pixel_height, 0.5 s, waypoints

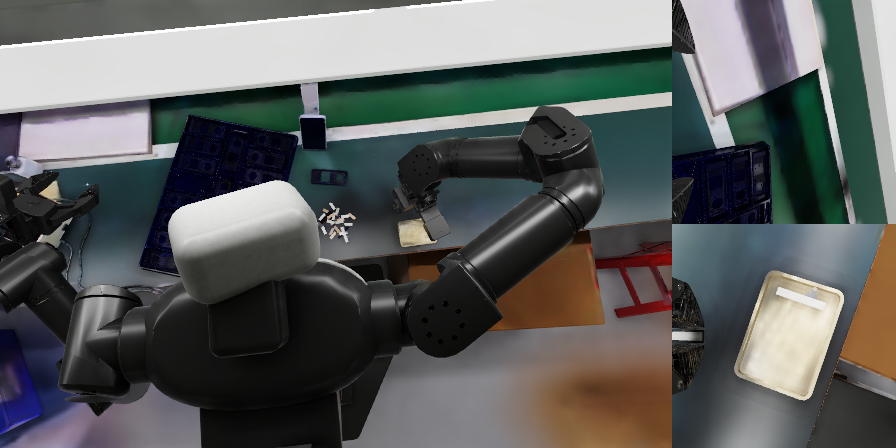R 186 1150 280, 4 100 2, -90 4 -44, 10. L -582 948 300, 23 60 77, 96 -1 -28, 92. Camera 1197, 0 98 20, 100 0 0

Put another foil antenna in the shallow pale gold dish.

R427233042499536504497
